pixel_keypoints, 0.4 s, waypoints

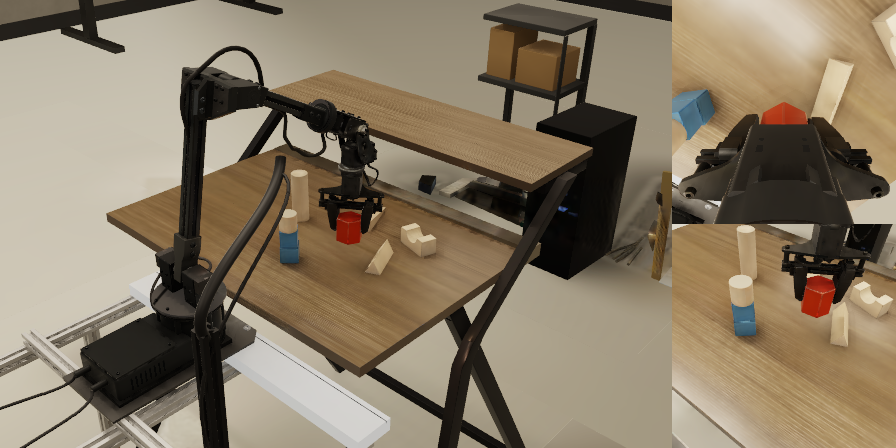R 22 -1 1263, -2 88 47, 99 9 -11, 37. Camera 680, 0 -88 -48

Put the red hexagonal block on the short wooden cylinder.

R468334479464441480477441483
